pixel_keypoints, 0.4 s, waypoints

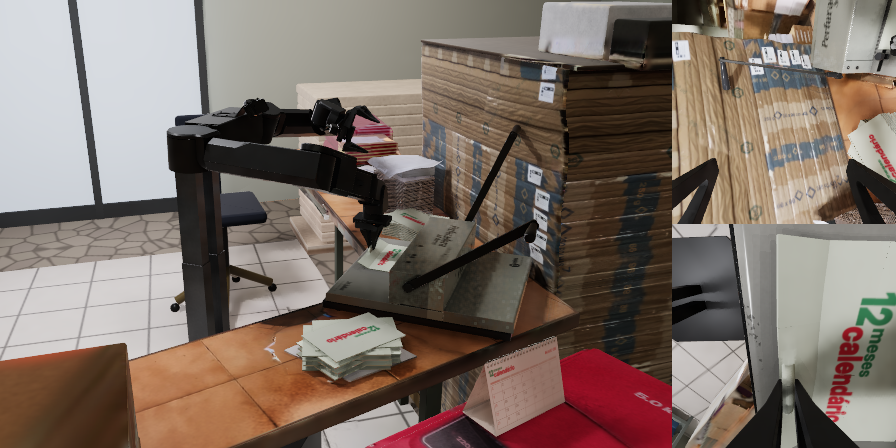R 106 64 1926, 0 94 35, 93 13 -34, 8. L 106 -271 2014, 87 44 -22, -32 85 42, 99. Camera 807, 0 -94 -34

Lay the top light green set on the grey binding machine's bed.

R534480501531536500537538501
